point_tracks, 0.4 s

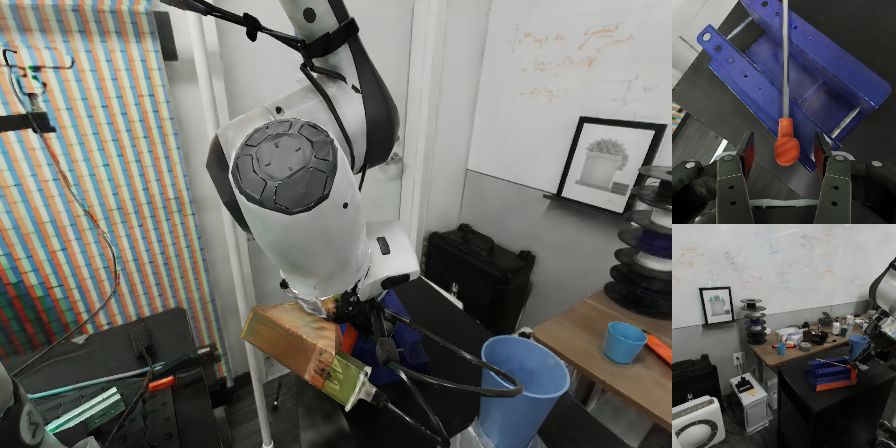R 25 147 493, 17 55 82, 84 36 -41, 50. Camera 446, -2 -91 -41
0: (340.0, 293.1, 0.395)
1: (333.2, 312.6, 0.507)
2: (373.6, 335.4, 0.479)

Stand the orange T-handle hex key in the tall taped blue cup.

0: (338.8, 294.8, 0.396)
1: (334.7, 315.8, 0.507)
2: (369.7, 335.5, 0.482)
